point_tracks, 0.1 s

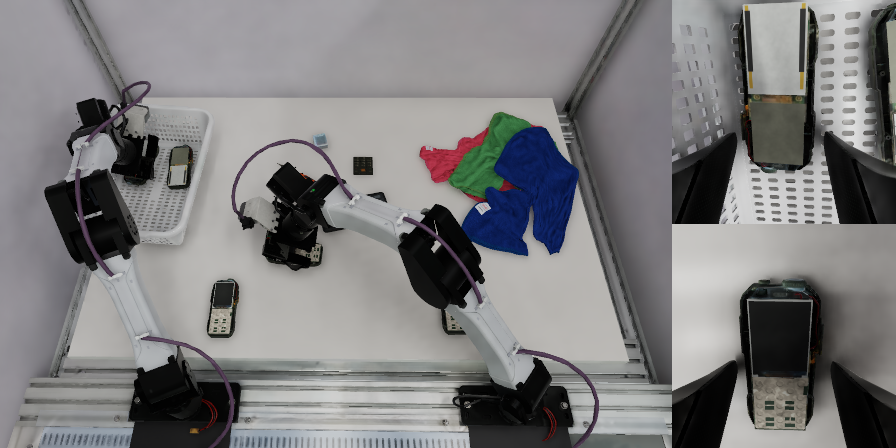R -90 56 1065, -45 42 79, 9 -86 51, 74. L -477 -128 1168, -3 -4 100, 98 19 3, 68. Camera 964, -1 -50 -86
0: (317.5, 227.0, 0.970)
1: (291.7, 269.4, 1.041)
2: (297.4, 231.2, 1.089)
10: (114.7, 166.8, 1.048)
11: (154.5, 174.0, 1.169)
12: (117.6, 166.9, 1.166)

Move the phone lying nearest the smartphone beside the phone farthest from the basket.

0: (317.6, 229.0, 0.973)
1: (292.4, 270.9, 1.044)
2: (298.0, 234.1, 1.091)
10: (114.9, 167.4, 1.050)
11: (153.9, 174.8, 1.171)
12: (118.7, 168.0, 1.168)
